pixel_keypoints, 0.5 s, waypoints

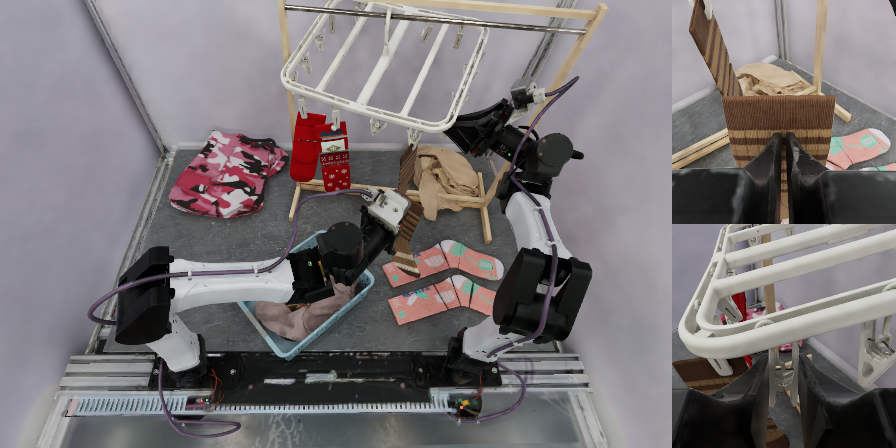R 232 -208 730, -81 -57 9, 53 -68 51, 18. L 132 -24 703, 66 -66 37, 75 57 -32, 2. Camera 891, 2 -57 -82

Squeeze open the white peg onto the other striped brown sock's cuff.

R663398498611353505614345492 L565523523601458512594451509
